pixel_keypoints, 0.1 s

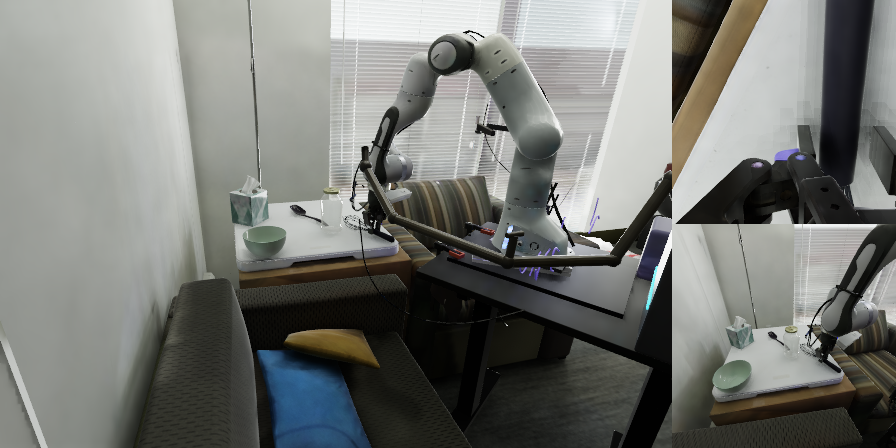R 149 23 1478, -6 92 39, -71 23 -66, 37. Camera 584, 1 -93 -36

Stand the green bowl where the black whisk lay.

R542450487545491490533496484
